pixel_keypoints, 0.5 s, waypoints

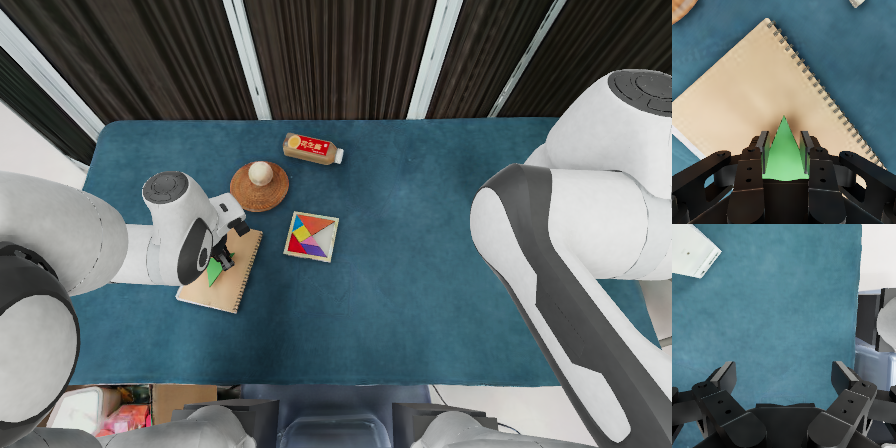R 261 32 595, 0 43 90, -6 90 -43, 85. L -265 77 867, 0 41 91, 60 73 -33, 27. Camera 867, -1 -41 -91

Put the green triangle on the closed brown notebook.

L376518520394550524389540513
